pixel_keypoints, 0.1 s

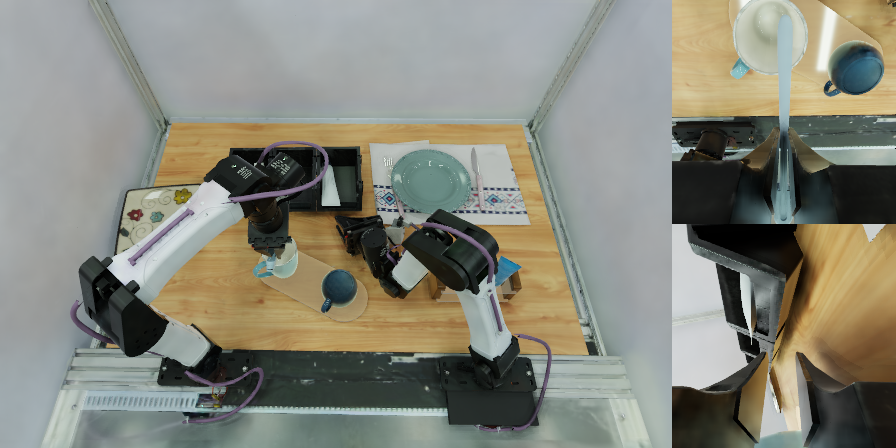R 16 -3 1058, -32 -62 72, 12 73 68, 25. L -122 54 829, 5 33 94, 100 -3 -4, 8. Camera 947, -1 -51 -86

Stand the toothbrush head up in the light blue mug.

R519539492502479483503501491 L426508540441549524431550523
